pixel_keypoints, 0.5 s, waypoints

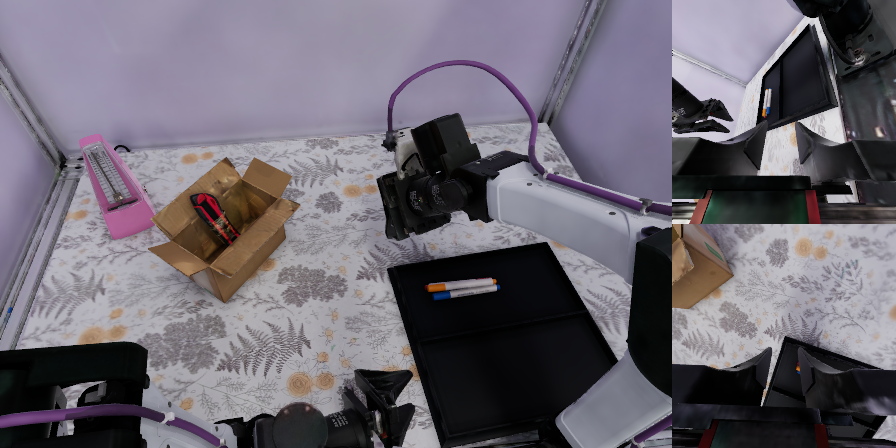R 108 3 765, -35 9 93, 88 -30 36, 44. L 95 230 614, 92 -18 34, 13 98 17, 44. Camera 718, -1 -64 -77

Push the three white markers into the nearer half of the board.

R638514523587536532624524519 L487798500572785500568724501
